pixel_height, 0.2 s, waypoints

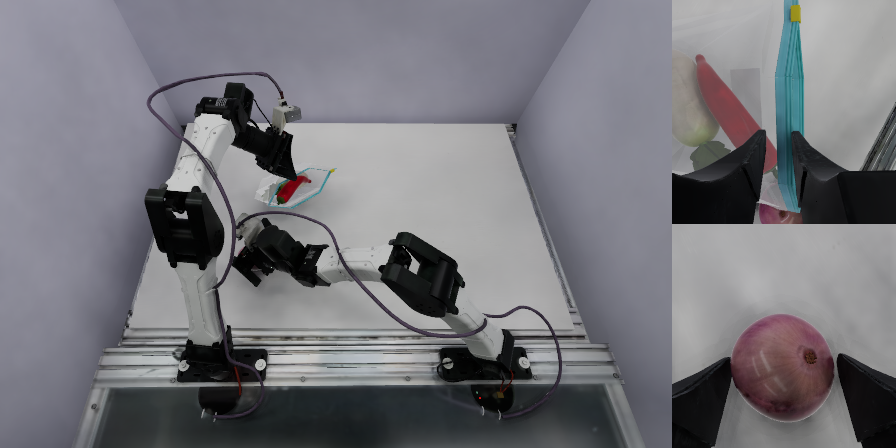R -218 813 377, -77 48 42, 48 0 88, 88. L -113 671 540, 73 68 12, 53 -44 -72, 22. Camera 856, 0 86 50, 100 0 0

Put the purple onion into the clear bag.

R252257031499501498501 L291173185500500500495
